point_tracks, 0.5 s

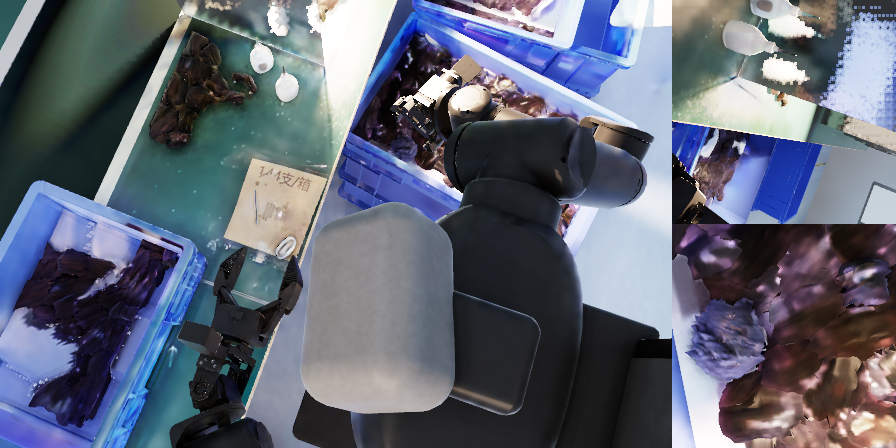R 177 -213 1299, -5 13 99, 70 71 -6, 81. L -111 43 944, 29 -88 38, 92 14 -36, 89. Camera 1084, 0 -22 -98
0: (422.1, 117.0, 1.180)
1: (396.3, 118.4, 1.302)
2: (426.8, 148.5, 1.296)
10: (246.3, 315.4, 0.899)
11: (299.2, 254.2, 0.925)
12: (243.4, 244.1, 0.964)

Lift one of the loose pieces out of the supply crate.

0: (417.1, 117.8, 1.248)
1: (397.5, 121.7, 1.374)
2: (421.3, 153.4, 1.356)
10: (243.3, 338.7, 0.897)
11: (294.7, 278.3, 0.881)
12: (243.2, 259.3, 0.932)
